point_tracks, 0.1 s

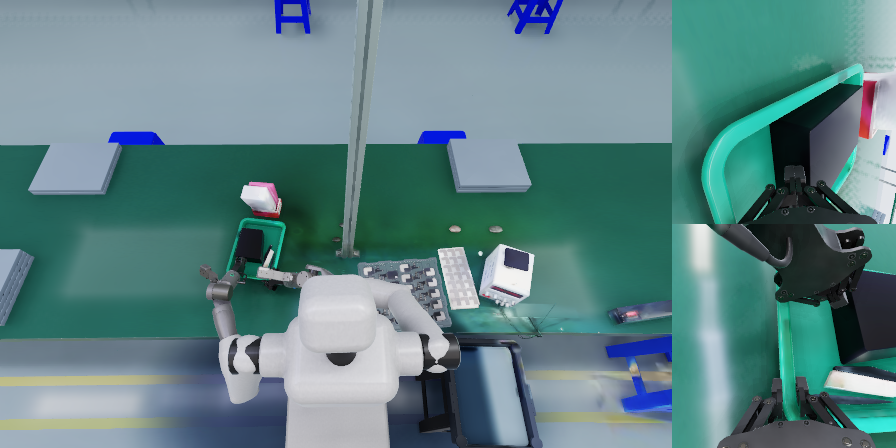R -291 223 1450, -77 7 64, 12 -96 25, 13. L -380 152 1477, 8 -35 93, 9 -93 -36, 0. Camera 1402, 1 -49 -87
0: (284.6, 279.6, 1.373)
1: (264.0, 282.6, 1.446)
2: (265.4, 274.5, 1.454)
10: (234.3, 274.5, 1.365)
11: (244.5, 258.4, 1.474)
12: (244.5, 262.7, 1.481)

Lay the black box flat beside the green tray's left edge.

0: (284.6, 279.6, 1.373)
1: (264.4, 281.0, 1.447)
2: (265.2, 276.1, 1.452)
10: (237.3, 270.2, 1.389)
11: (246.9, 252.4, 1.492)
12: (247.1, 256.4, 1.501)
